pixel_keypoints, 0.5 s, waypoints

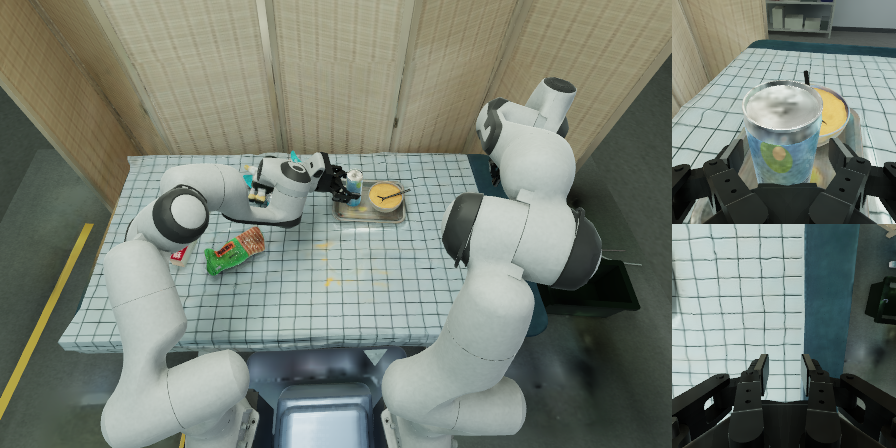R 484 -126 1106, -1 54 84, 100 -3 3, 30. L 61 -126 1275, 86 9 50, 22 82 -53, 76. Camera 1099, 1 -54 -84

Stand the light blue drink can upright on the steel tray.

R683392500656436500675435500 L478426470514453472507419473
